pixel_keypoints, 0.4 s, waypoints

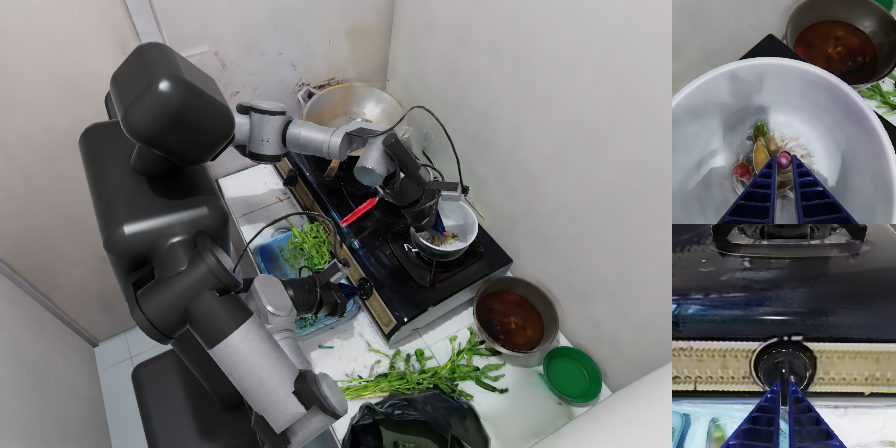R 51 165 1107, 76 -5 65, 49 70 -51, 8. L 260 20 1083, 64 59 49, -29 78 -56, 14. Camera 1081, 0 -58 -81

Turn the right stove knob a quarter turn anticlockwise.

R483609500518593500522602502 L579467501604523498607500505
